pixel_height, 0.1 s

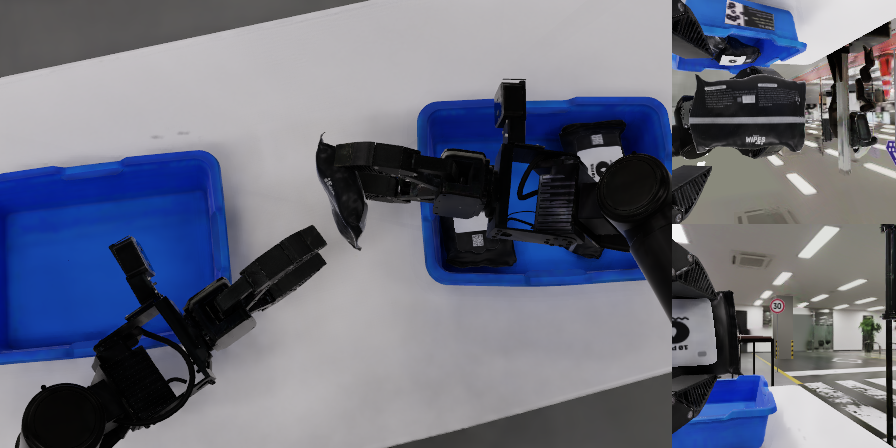R 2 861 317, -99 0 14, 0 100 0, 66. L -11 863 234, 81 -1 59, 2 -100 -4, 91. Camera 1060, 0 96 28, 100 0 0

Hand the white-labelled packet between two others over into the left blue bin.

R338168199500500500493 L330236197500500500501
